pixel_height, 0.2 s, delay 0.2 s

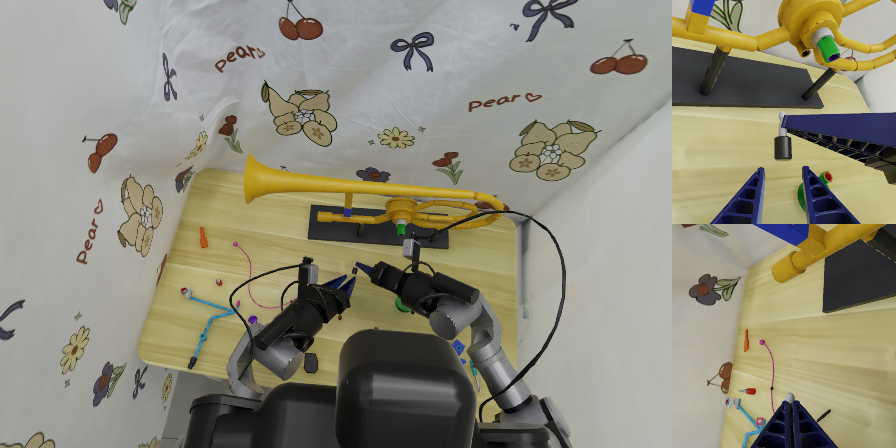R 75 1112 394, -67 45 59, 59 81 5, 5. L 46 1112 358, 59 38 71, 77 -54 -34, 26. Camera 1292, 1 91 41, 100 -1 0

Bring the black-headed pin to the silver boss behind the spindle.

R360264180500500500495 L351276176500500500499
